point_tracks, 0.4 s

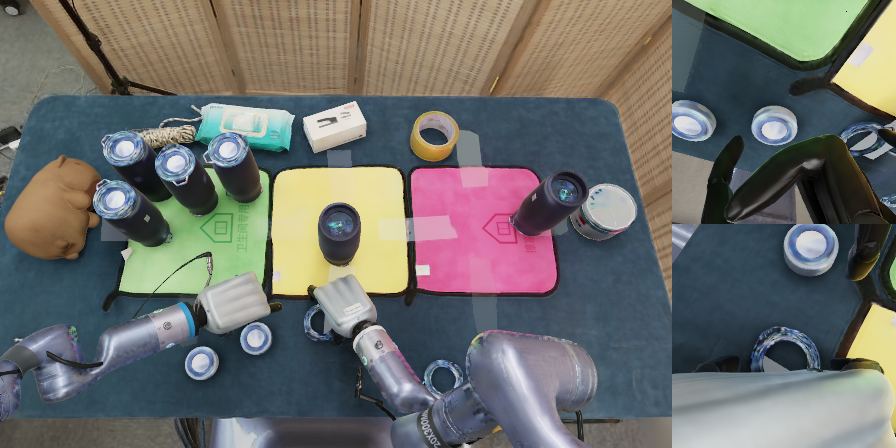R -22 180 820, -41 51 76, -45 -83 32, 79, tips -11 84 132, -20 148 143, -27 81 91, -40 84 74, -56 80 64. L -155 174 794, 16 62 76, 88 -44 17, 79, tips 21 79 134, 33 145 144, 34 79 85, 49 83 74, 61 81 59. Camera 865, 0 -35 -94
0: (351.8, 294.3, 0.729)
1: (336.0, 342.9, 0.804)
2: (313.0, 296.0, 0.835)
3: (-0.011, 0.084, 0.132)
4: (-0.020, 0.148, 0.143)
5: (-0.027, 0.081, 0.091)
6: (-0.040, 0.084, 0.074)
7: (-0.056, 0.080, 0.064)
10: (229.0, 285.3, 0.702)
11: (276.2, 306.3, 0.802)
12: (227.0, 332.0, 0.785)
13: (0.021, 0.079, 0.134)
14: (0.033, 0.145, 0.144)
15: (0.034, 0.079, 0.085)
16: (0.049, 0.083, 0.074)
17: (0.061, 0.081, 0.059)

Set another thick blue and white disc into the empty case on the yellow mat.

0: (351.8, 294.4, 0.729)
1: (336.9, 344.7, 0.803)
2: (312.3, 294.4, 0.837)
3: (-0.011, 0.084, 0.131)
4: (-0.020, 0.147, 0.143)
10: (229.8, 295.7, 0.709)
11: (276.8, 317.1, 0.807)
12: (227.1, 341.0, 0.792)
13: (0.021, 0.080, 0.133)
14: (0.033, 0.144, 0.144)
